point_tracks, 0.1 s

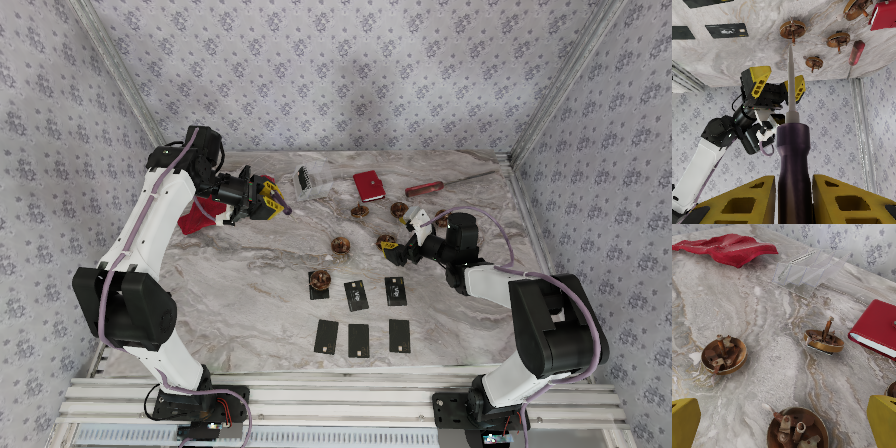R 148 23 889, -74 -30 60, 61 -67 41, 83. L -122 -44 748, 82 22 52, -8 -87 49, 17. Camera 868, 1 -54 -84
0: (437.6, 249.5, 0.817)
1: (383.1, 247.5, 0.868)
2: (405.2, 219.6, 0.911)
10: (223.1, 187.8, 0.685)
11: (278.9, 196.2, 0.757)
12: (278.9, 210.8, 0.738)

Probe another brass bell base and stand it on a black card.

0: (440.9, 252.3, 0.826)
1: (386.6, 252.5, 0.877)
2: (407.7, 224.5, 0.924)
10: (223.1, 187.8, 0.685)
11: (278.9, 199.5, 0.753)
12: (278.9, 207.3, 0.743)
